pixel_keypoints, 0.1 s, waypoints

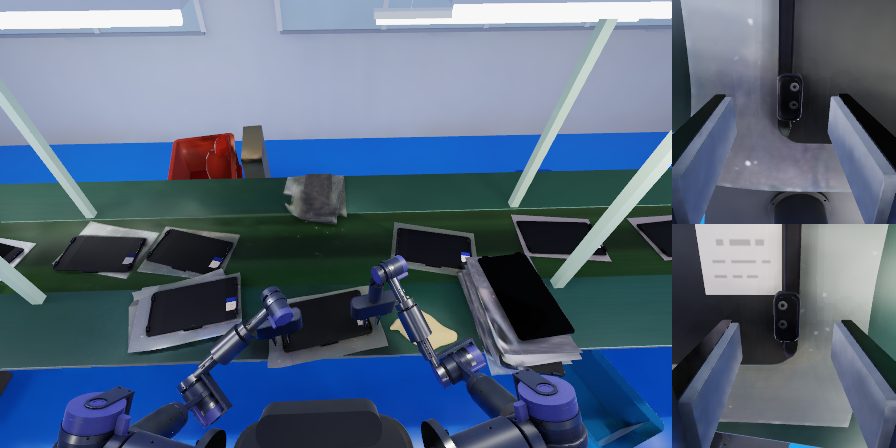R 129 370 1306, -1 68 73, 97 -17 16, 40. L -194 421 1254, 0 68 73, 97 -18 18, 40. Camera 1255, 0 -68 -73

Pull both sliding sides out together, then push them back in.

R554607466541636468559630470 L426646449438668452423673454
